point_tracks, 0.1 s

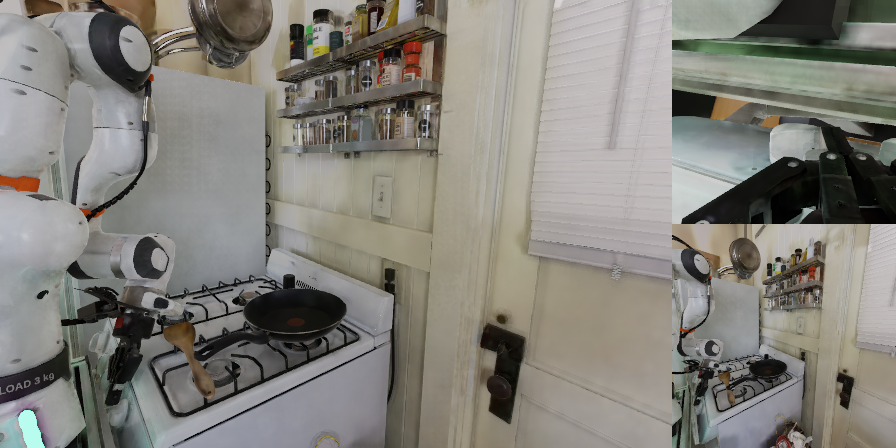R -448 350 662, -4 90 -44, -74 27 62, 0. Camera 464, 3 -98 -17
0: (131.8, 335.4, 0.715)
1: (115.0, 398.0, 0.656)
2: (111.8, 397.5, 0.668)

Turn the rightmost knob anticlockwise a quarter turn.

0: (130.3, 336.5, 0.716)
1: (112.6, 399.3, 0.656)
2: (109.6, 398.7, 0.669)
